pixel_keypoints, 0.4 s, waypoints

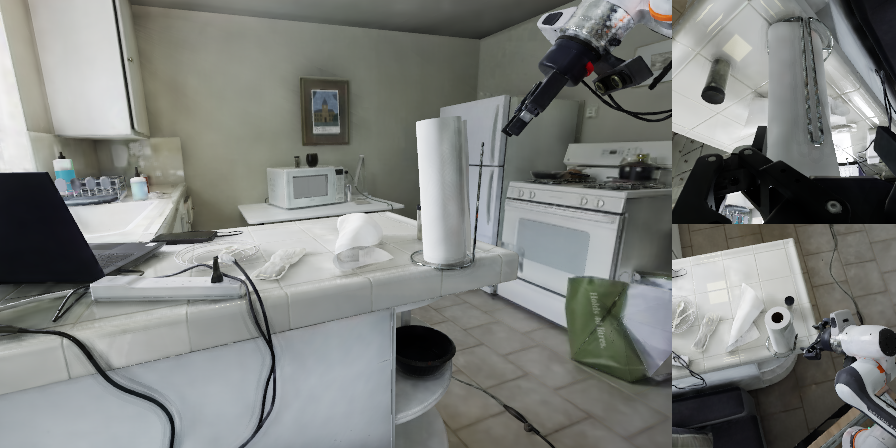R 316 -164 615, -52 77 38, -34 22 -91, 88. Camera 238, -3 -97 -22

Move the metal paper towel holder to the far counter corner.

R699304519651391502654393539
